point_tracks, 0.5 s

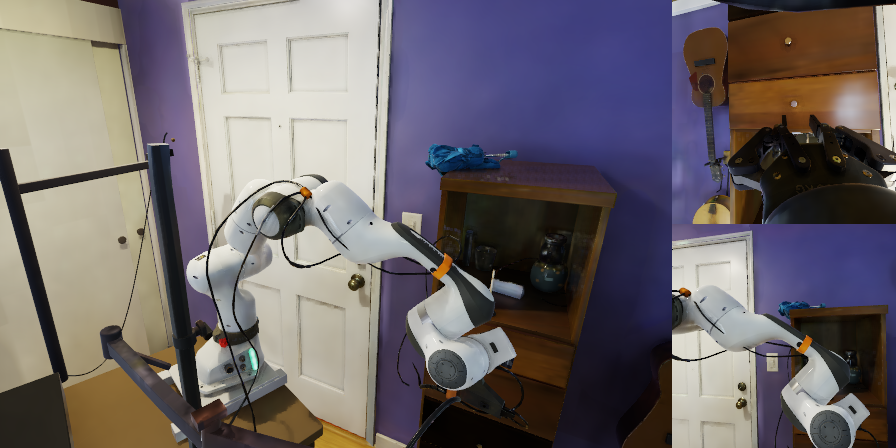R 392 316 940, 56 16 81, -79 -20 58, 43. Camera 184, 0 -95 -31
0: (478.1, 353.3, 0.843)
1: (502.5, 352.5, 0.922)
2: (477.0, 342.7, 0.959)

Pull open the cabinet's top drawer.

0: (484.0, 360.9, 0.872)
1: (505.6, 359.0, 0.954)
2: (480.4, 349.8, 0.989)
